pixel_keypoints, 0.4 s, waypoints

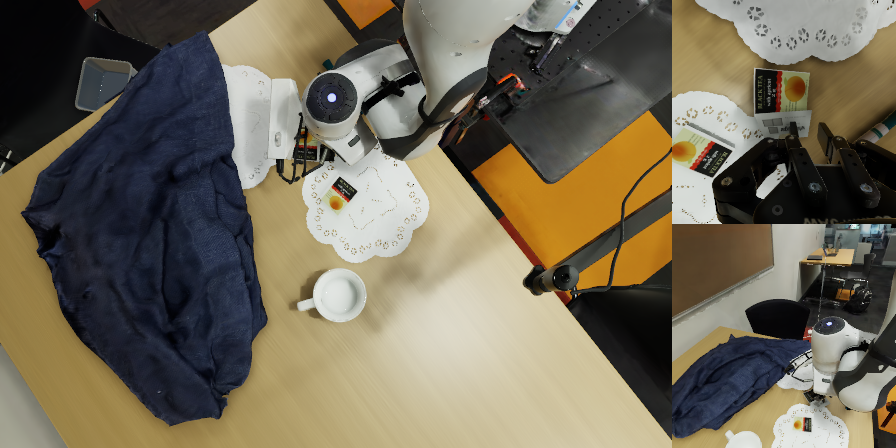R -15 -185 1138, -3 -3 100, 6 -100 -3, 30. Camera 1129, 0 -15 -99

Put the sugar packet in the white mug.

R492348508491381507493338507
